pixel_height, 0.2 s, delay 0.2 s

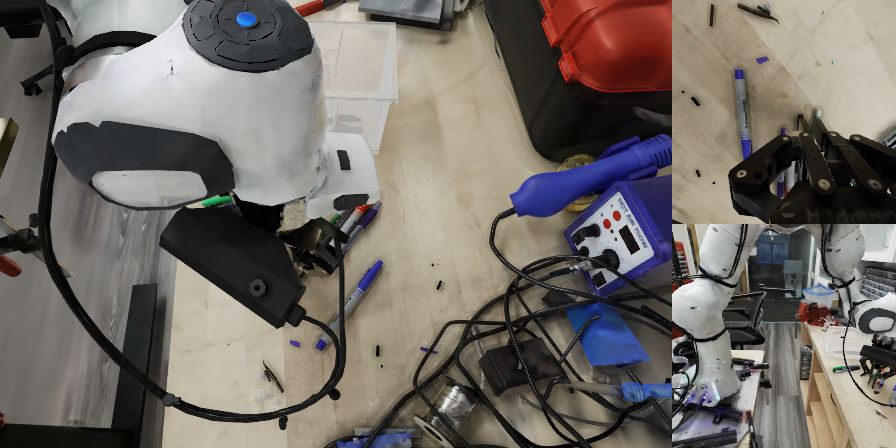R -47 513 212, 0 100 0, -82 0 57, 13. Camera 546, 1 89 46, 100 -1 0

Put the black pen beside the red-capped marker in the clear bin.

R302269017501500500501
